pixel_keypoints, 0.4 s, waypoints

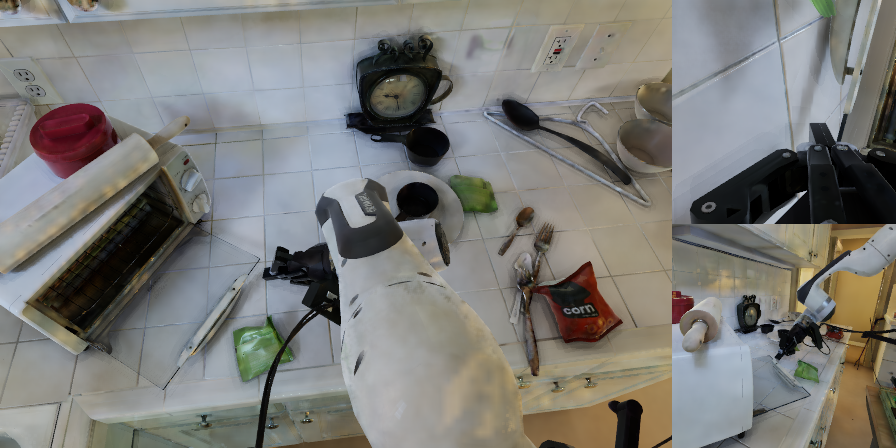R -124 93 808, -81 19 55, -57 -47 -67, 0. Camera 763, 0 -54 -84

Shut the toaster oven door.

R460545494416563495411558500
